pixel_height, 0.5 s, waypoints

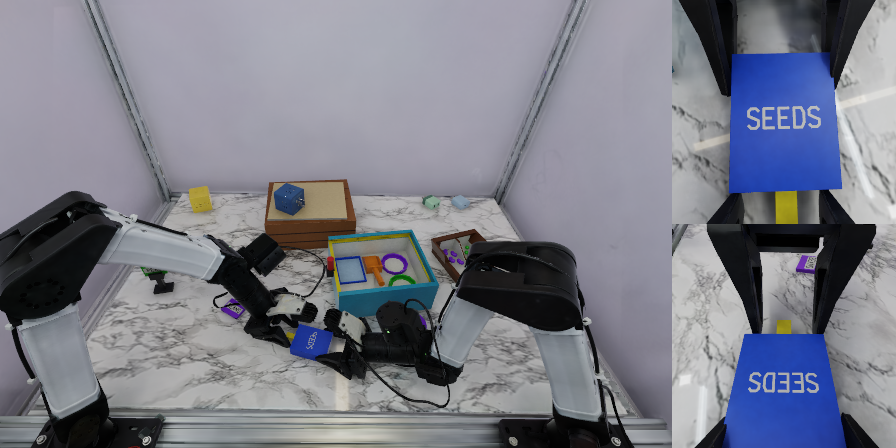R -12 640 357, -90 38 23, 26 1 97, 60. L -91 633 381, 53 83 -16, -27 -1 -96, 46. Camera 658, 1 64 76, 100 -1 0

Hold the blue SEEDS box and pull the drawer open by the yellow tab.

R326346016500499500488 L283334019501499501454
